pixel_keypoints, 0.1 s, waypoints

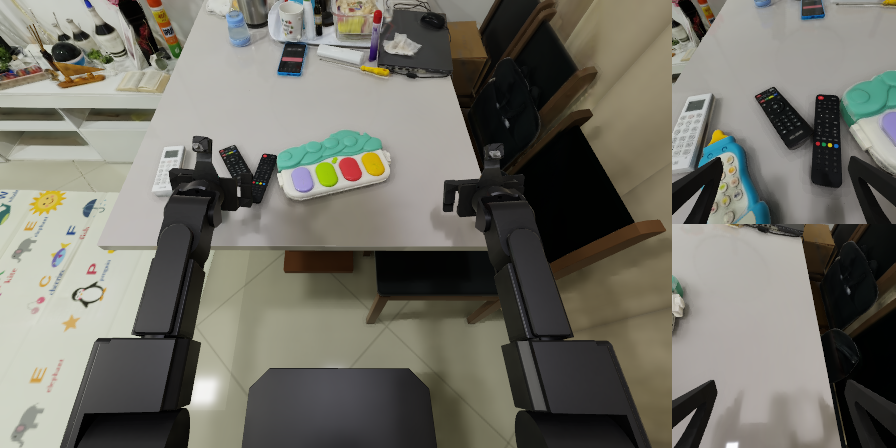R 293 -86 640, 9 -46 88, 99 -6 -13, 99. L -241 -99 627, -7 -49 87, 99 5 11, 99. Base. Camera 611, 1 -50 -87

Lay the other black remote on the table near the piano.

R656474500607442500665437500 L368466501414433500359427500 B514497500
